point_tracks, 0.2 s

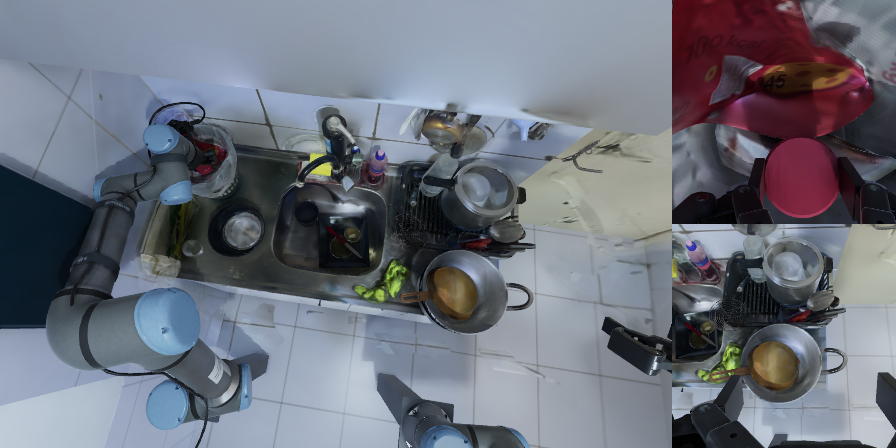R 437 149 486, 5 -21 98, 99 11 -3, 88. L -443 -194 1116, -5 5 100, 95 -32 7, 51. Camera 1312, 0 -29 -96
0: (727.2, 382.0, 0.369)
1: (599.5, 322.0, 0.487)
2: (675.0, 331.0, 0.484)
10: (189.5, 157.1, 0.996)
11: (213.5, 162.7, 1.118)
12: (192.9, 169.2, 1.114)

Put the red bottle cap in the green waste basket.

0: (726.9, 381.9, 0.369)
1: (599.4, 322.0, 0.488)
2: (674.9, 330.9, 0.485)
10: (190.5, 158.4, 1.003)
11: (209.3, 165.4, 1.124)
12: (198.9, 168.7, 1.122)
